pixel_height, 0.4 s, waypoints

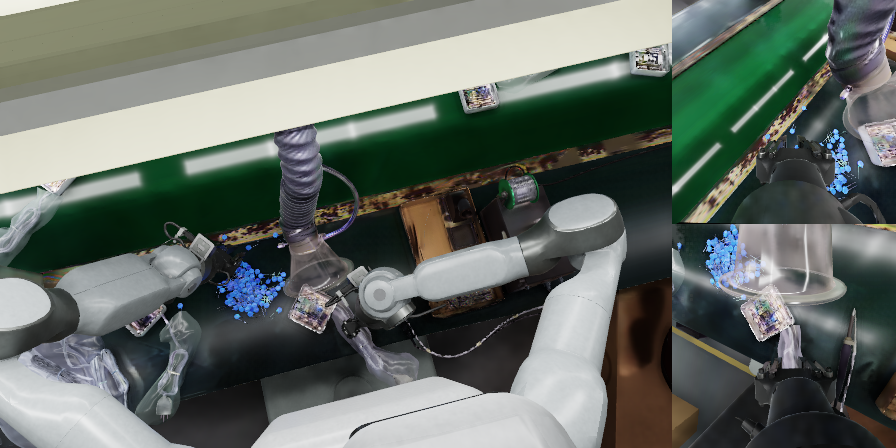R 42 1212 29, -17 96 -20, 78 26 57, 37. L -234 1191 213, 25 91 34, 81 0 -59, 25. Camera 1235, 0 97 23, 100 0 0

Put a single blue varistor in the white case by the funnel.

R354331021499499500524 L241251041500500500501
